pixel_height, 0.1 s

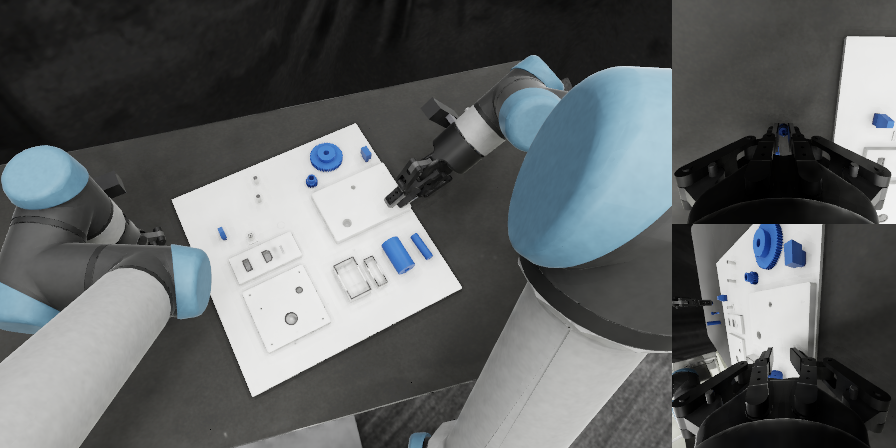R 115 729 397, -66 67 -34, 59 74 31, 26. L -316 730 267, 0 100 0, 89 0 46, 12. Camera 774, 0 90 43, 100 0 0

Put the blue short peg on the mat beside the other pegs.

R400198044500500500501 L135273041500500500488
